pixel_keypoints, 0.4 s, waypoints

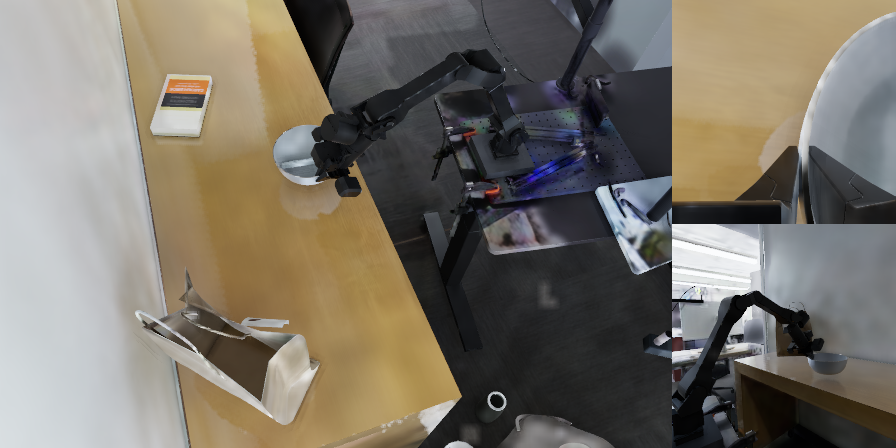R -41 -113 1247, -60 50 63, -38 -87 32, 3. Camera 1075, 0 -53 -84

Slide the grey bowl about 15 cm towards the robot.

R516387497487433498486426497
